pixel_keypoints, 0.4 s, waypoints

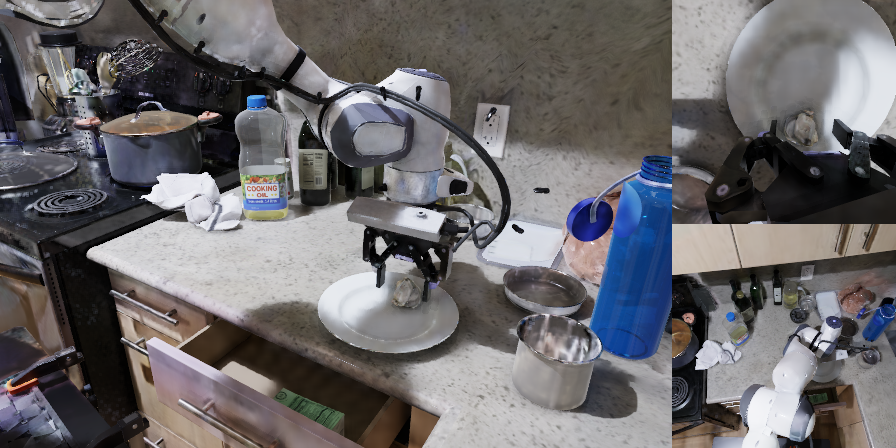R 111 109 805, -1 92 40, -87 -21 44, 77. Camera 624, 0 -91 -42

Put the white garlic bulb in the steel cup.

R576505504598615507546592503
